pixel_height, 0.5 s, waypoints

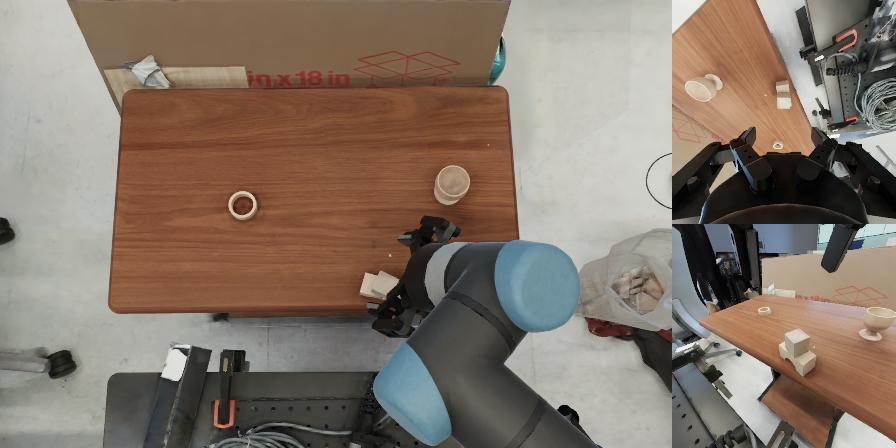R 62 827 135, -37 91 18, -43 1 -90, 85. Camera 972, -1 97 23, 100 1 0

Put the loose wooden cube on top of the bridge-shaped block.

R391275142500500500499
